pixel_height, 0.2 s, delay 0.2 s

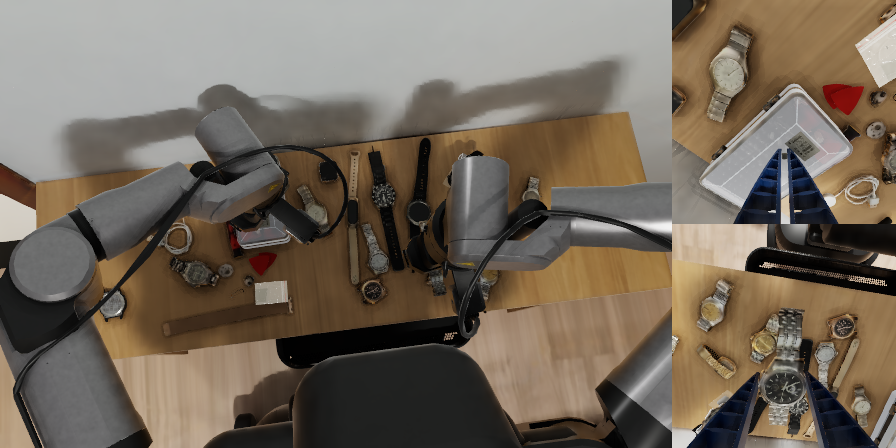R 159 904 158, 0 100 0, -95 0 -30, 44. L -131 969 249, 0 100 0, -56 0 -83, 5. Camera 1031, 0 97 22, 100 0 0

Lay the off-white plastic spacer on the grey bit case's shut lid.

R426255120500495500489 L263210063501500500514
